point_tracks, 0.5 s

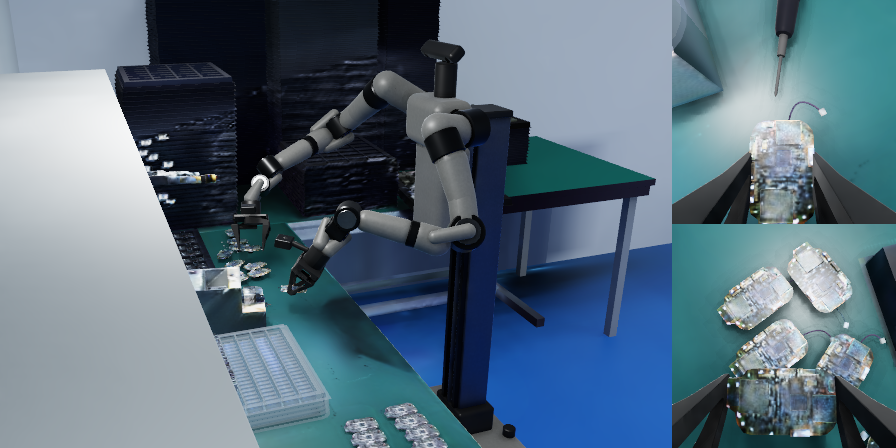R -247 67 2052, 3 97 -26, -100 2 -4, 65. L -108 162 1794, -56 73 38, 18 -34 92, 36. Camera 829, 0 -94 -34
0: (251.0, 207.5, 2.082)
1: (265.8, 246.7, 2.054)
2: (236.4, 247.4, 2.050)
10: (319.5, 253.6, 1.748)
11: (295.8, 283.0, 1.819)
12: (290.8, 292.3, 1.768)

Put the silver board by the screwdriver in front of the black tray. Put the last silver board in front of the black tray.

0: (249.4, 203.3, 2.115)
1: (255.7, 242.9, 2.080)
2: (232.3, 241.3, 2.092)
10: (309.2, 244.9, 1.798)
11: (287.1, 273.7, 1.868)
12: (281.9, 280.5, 1.829)
